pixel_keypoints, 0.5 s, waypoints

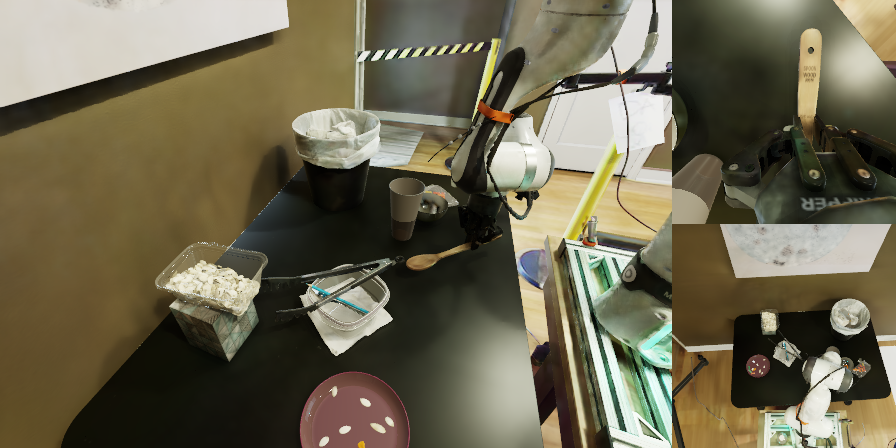R 365 51 871, 2 80 60, 38 55 -74, 20. Camera 628, -3 -80 -60

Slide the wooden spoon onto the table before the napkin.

R642490533629540522634546539
